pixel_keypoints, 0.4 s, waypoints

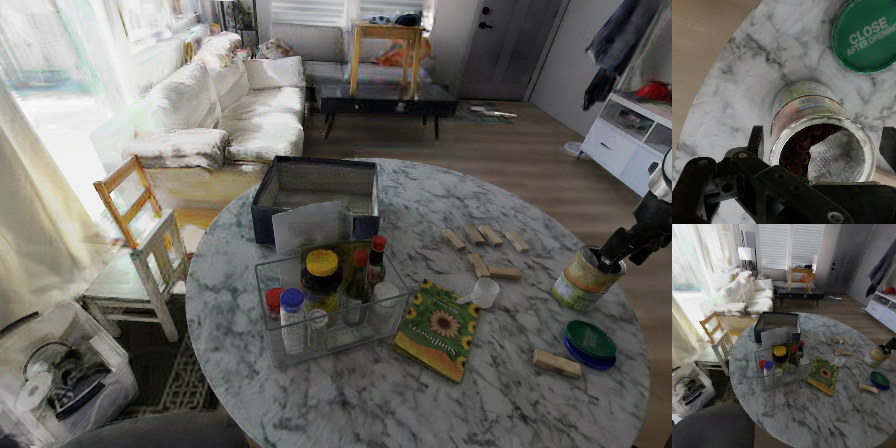R 558 85 645, -5 78 62, -95 16 -28, 87. Camera 566, 5 -78 -62

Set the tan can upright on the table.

R805504536786565531748580532
